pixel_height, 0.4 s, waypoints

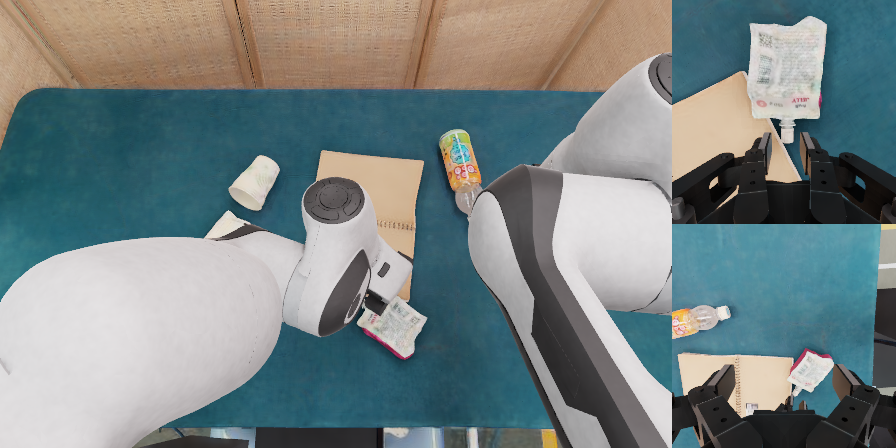R 242 574 192, 0 100 0, -8 0 -100, 85. L 48 795 178, 14 98 -10, -57 0 -82, 27. Camera 868, 1 93 36, 100 -1 0

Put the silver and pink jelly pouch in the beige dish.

R517244294500500500500 L357299029500499500500
